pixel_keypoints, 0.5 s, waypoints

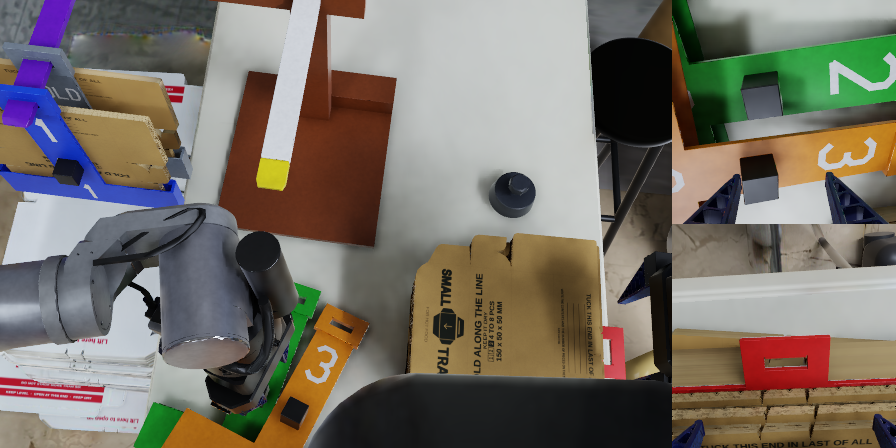R 334 134 759, -9 35 93, -11 93 -36, 95. L -76 179 775, 7 46 89, 42 -82 39, 49. Camera 891, 0 -36 -93

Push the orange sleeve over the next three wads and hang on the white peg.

R850641500788600501793755499 L449690506470720500441803482
